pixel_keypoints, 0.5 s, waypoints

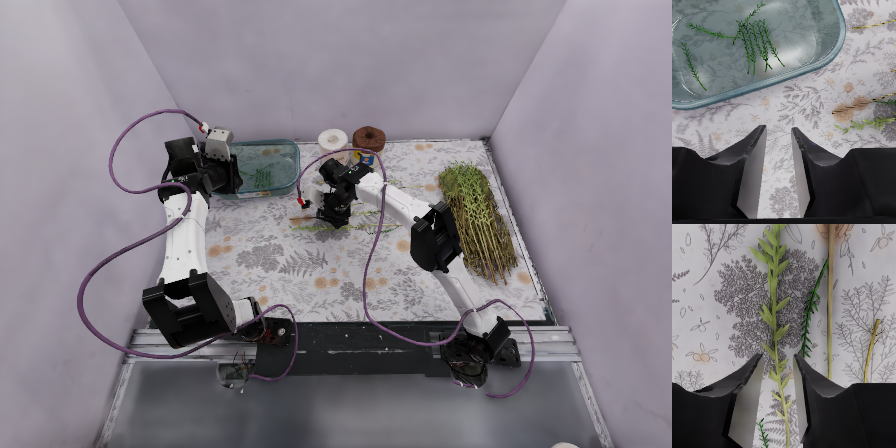R -2 -7 944, -40 46 79, 0 -87 50, 26. L -277 -123 805, 20 -39 90, 97 18 -14, 22. Camera 850, -3 -51 -86

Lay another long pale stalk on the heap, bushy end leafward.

R515476529500512528500499523 L375453500409436499392432501
